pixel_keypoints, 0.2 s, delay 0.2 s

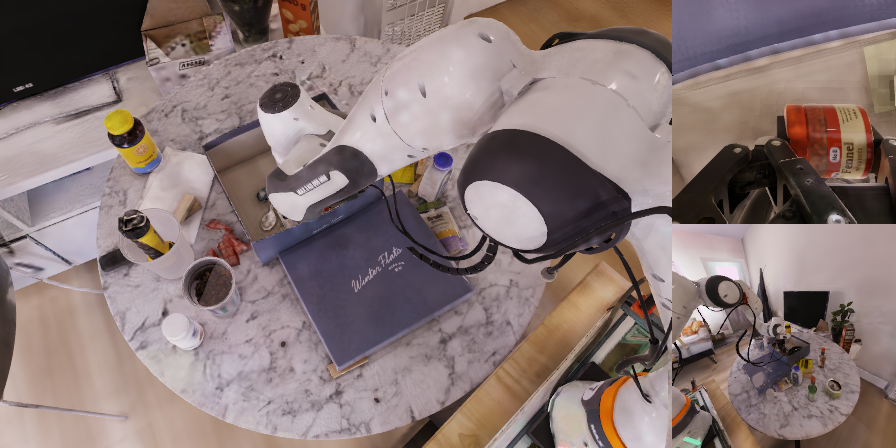R -42 -41 962, 14 44 89, -96 27 1, 47. Camera 884, -1 -45 -89

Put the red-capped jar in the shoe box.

R470433514488471513477476514
